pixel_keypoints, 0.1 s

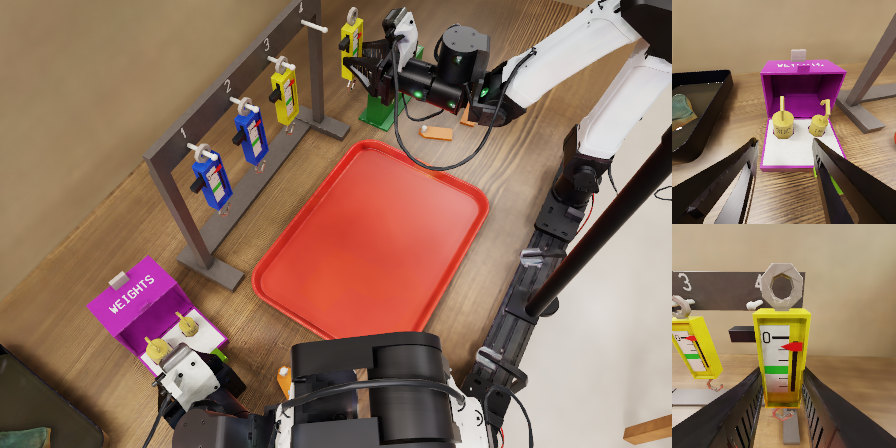R 31 -282 818, -87 -42 26, 49 -75 44, 36. L -230 212 716, -70 -37 61, 67 -64 38, 55. Camera 794, 0 -51 -86

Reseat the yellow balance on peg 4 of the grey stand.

R581286502509262505522237499 L389791500365686501322747498
